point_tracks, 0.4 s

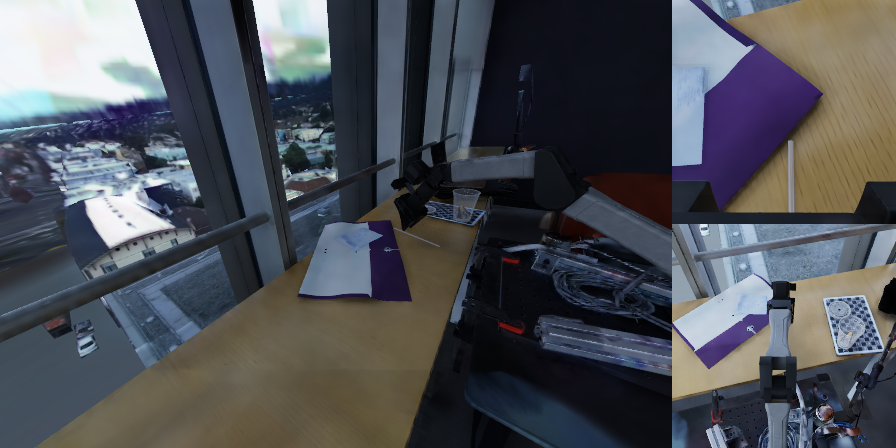R 271 11 840, -30 53 79, 82 -29 50, 36. Camera 412, -7 -91 -41
0: (427.8, 208.1, 0.745)
1: (403.0, 229.2, 0.826)
2: (412.7, 224.8, 0.854)

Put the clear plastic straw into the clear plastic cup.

0: (427.3, 215.1, 0.759)
1: (404.2, 236.5, 0.838)
2: (413.7, 231.9, 0.866)
